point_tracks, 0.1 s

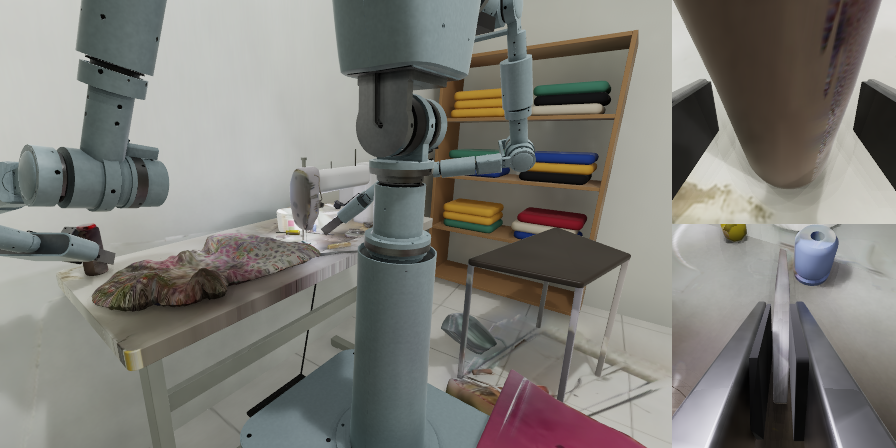R -32 19 1156, -73 57 38, 28 -25 93, 8. L -606 85 838, 2 26 97, 100 0 -2, 74. Camera 343, 0 -96 -26
0: (352.8, 208.9, 1.111)
1: (325.6, 230.5, 1.143)
2: (328.1, 228.3, 1.169)
10: (53.9, 249.1, 0.722)
11: (112.5, 258.1, 0.836)
12: (75.4, 257.9, 0.839)

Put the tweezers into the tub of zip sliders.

0: (358.6, 205.4, 1.102)
1: (331.4, 227.1, 1.138)
2: (333.1, 225.5, 1.156)
10: (53.9, 249.1, 0.722)
11: (112.3, 258.1, 0.836)
12: (75.6, 257.8, 0.839)
